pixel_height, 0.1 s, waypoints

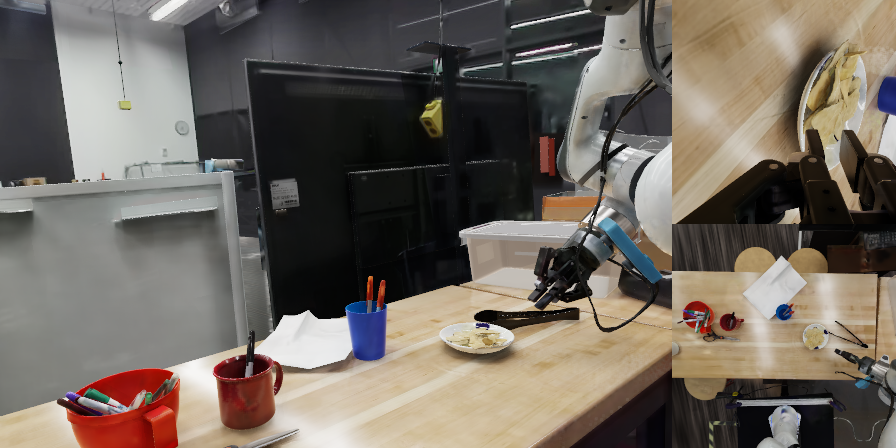R 374 263 833, -75 65 -12, -65 -76 -6, 18. Camera 350, -1 11 99, 100 7 0

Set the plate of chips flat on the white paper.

R527312060503500502501
